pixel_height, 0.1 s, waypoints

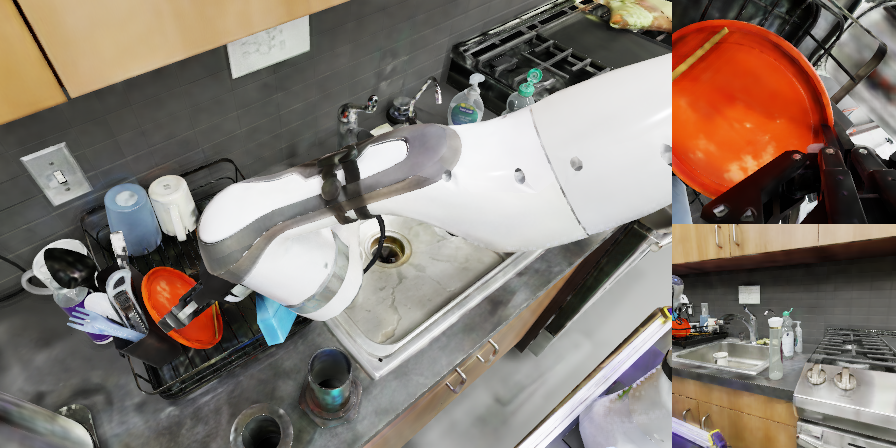R -239 581 288, -74 64 -23, -20 -52 -83, 5. Camera 875, 0 78 63, 100 0 0

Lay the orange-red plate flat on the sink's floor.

R173315320501498498495
